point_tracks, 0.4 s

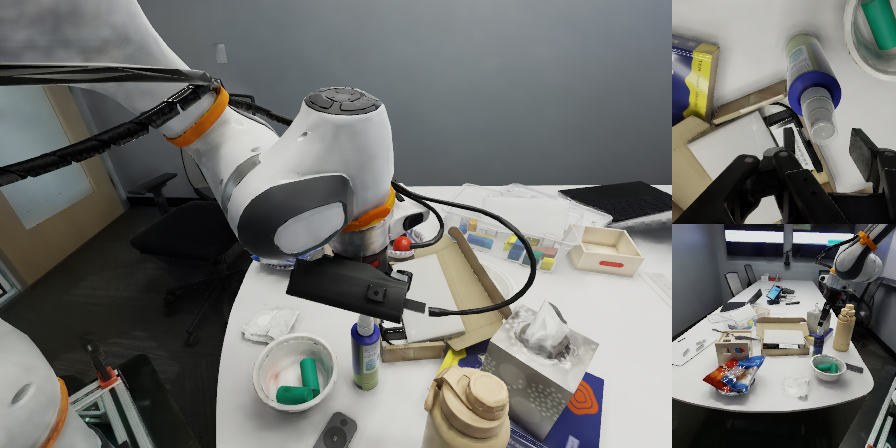R 50 129 535, 13 70 70, -93 -16 33, 46. Camera 602, -5 -84 -54
0: (361.3, 256.6, 0.451)
1: (386.7, 308.3, 0.524)
2: (347.9, 298.6, 0.546)

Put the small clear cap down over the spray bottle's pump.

0: (359.6, 213.7, 0.413)
1: (387.1, 275.6, 0.487)
2: (345.5, 266.2, 0.509)
